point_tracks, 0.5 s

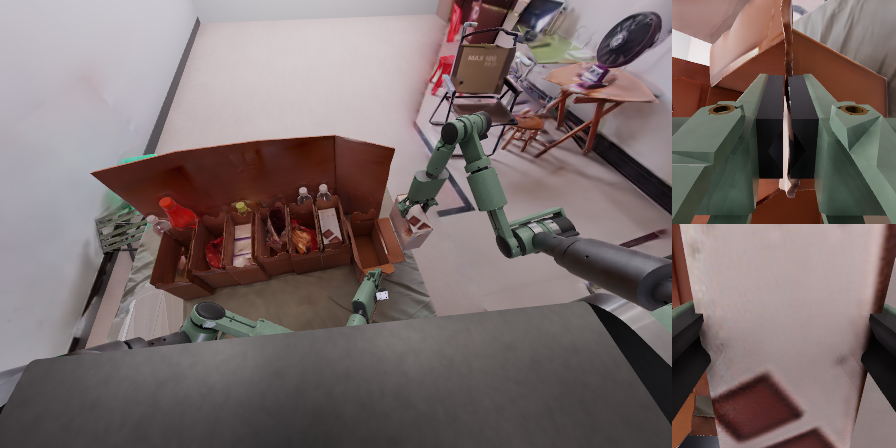R 280 -39 828, 0 54 84, 98 -17 11, 63. L 145 173 791, 40 -41 82, 20 91 35, 2. Base. Head -6 57. Camera 926, -1 -54 -84
0: (423.9, 191.1, 0.728)
1: (402.3, 215.1, 0.824)
2: (423.9, 211.2, 0.833)
10: (368.2, 297.1, 0.693)
11: (378.5, 276.6, 0.795)
12: (377.6, 271.2, 0.787)
base: (0.000, 0.000, 0.000)
head: (-0.100, 1.000)

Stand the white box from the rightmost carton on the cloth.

0: (415.7, 209.3, 0.807)
1: (398.3, 229.2, 0.903)
2: (415.7, 225.9, 0.911)
10: (368.6, 297.6, 0.691)
11: (378.8, 276.8, 0.793)
12: (378.0, 272.0, 0.786)
head: (-0.099, 0.999)
